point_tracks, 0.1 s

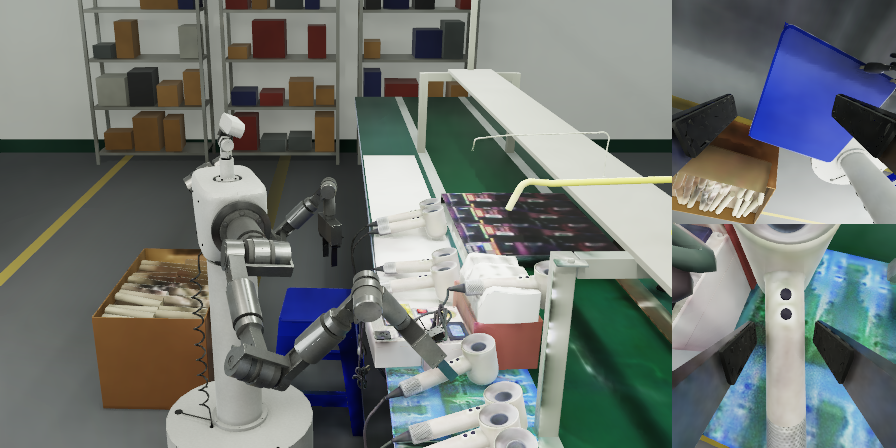R 252 333 1681, 60 66 45, 33 32 -89, 56. L -24 139 2948, 1 93 36, 34 34 -88, 94. Base. Camera 947, 0 -94 -34
0: (416.5, 337.3, 1.626)
1: (437.5, 359.9, 1.715)
2: (452.6, 376.1, 1.647)
10: (329.6, 230.9, 2.904)
11: (334.7, 263.8, 2.897)
12: (325.5, 253.1, 2.998)
base: (0.000, 0.000, 0.000)

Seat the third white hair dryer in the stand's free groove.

0: (417.1, 338.0, 1.628)
1: (438.0, 360.6, 1.717)
2: (453.1, 376.8, 1.649)
10: (329.6, 230.8, 2.904)
11: (334.7, 263.7, 2.897)
12: (325.5, 253.1, 2.998)
base: (0.000, 0.000, 0.001)
